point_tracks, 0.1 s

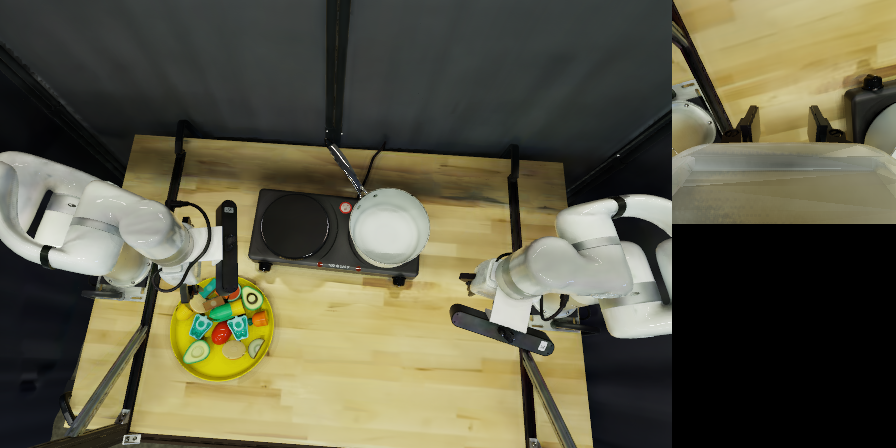R 308 143 884, -1 31 95, -94 -32 9, 45. L -295 93 902, -5 33 94, -10 -94 32, 89. Camera 1084, 1 -31 -95
0: (507.4, 282.6, 0.770)
1: (500.3, 298.2, 0.881)
2: (469.4, 287.8, 0.888)
10: (179.9, 253.4, 0.788)
11: (196.7, 243.5, 0.919)
12: (196.2, 293.8, 0.884)

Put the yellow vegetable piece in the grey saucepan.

0: (507.4, 282.6, 0.770)
1: (500.3, 298.3, 0.881)
2: (469.2, 287.8, 0.887)
10: (170.9, 271.6, 0.834)
11: (187.7, 259.0, 0.965)
12: (189.3, 307.3, 0.932)
